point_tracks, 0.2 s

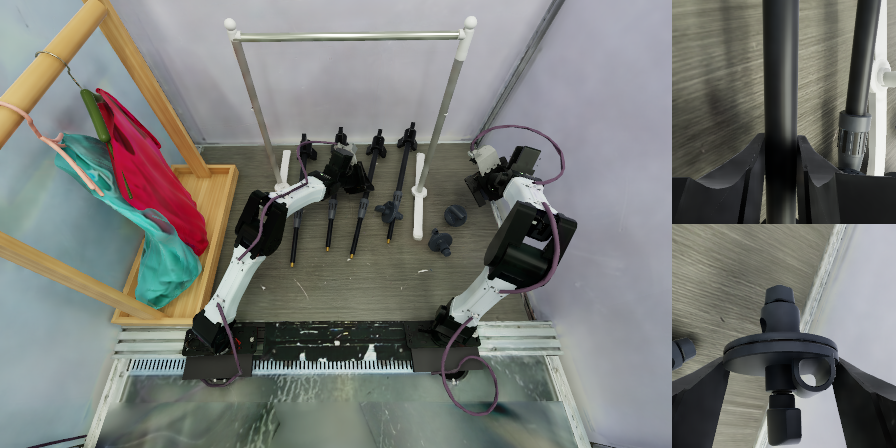R 486 -109 902, 9 -22 97, 83 -52 -19, 74. L 115 -130 998, 66 -17 74, 72 -14 -68, 20. Camera 849, -1 -49 -87
0: (507.1, 194.4, 0.785)
1: (474.7, 197.8, 0.911)
2: (502.2, 181.9, 0.892)
10: (347.3, 189.9, 0.909)
11: (373.2, 185.9, 0.984)
12: (364.0, 188.6, 1.012)

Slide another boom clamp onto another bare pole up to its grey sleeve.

0: (503.9, 196.0, 0.747)
1: (472.9, 198.4, 0.868)
2: (487.5, 187.7, 0.863)
10: (347.0, 187.0, 0.897)
11: (370.8, 185.2, 0.980)
12: (366.2, 186.7, 0.993)
